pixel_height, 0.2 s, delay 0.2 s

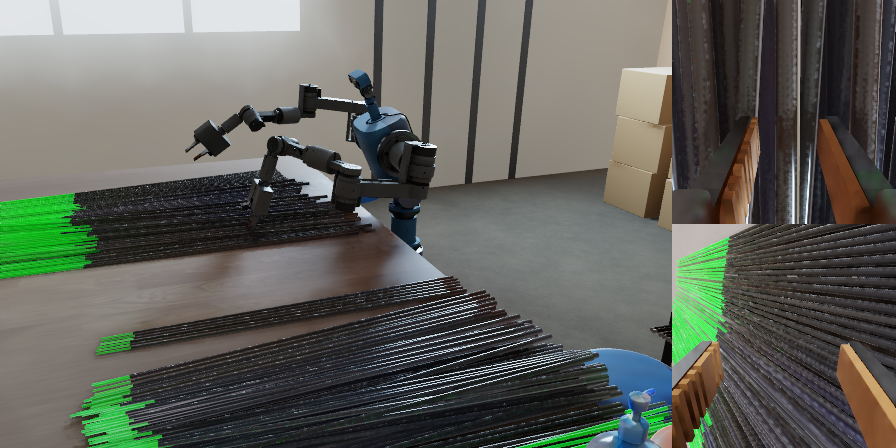R -600 605 2513, -80 59 -12, 50 76 41, 45. L -288 727 1971, -30 95 -8, -30 -1 95, 23. Base. Camera 770, 0 34 94, 100 0 0

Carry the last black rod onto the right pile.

R192154165500500500501 L252223056500500500499 B500500500
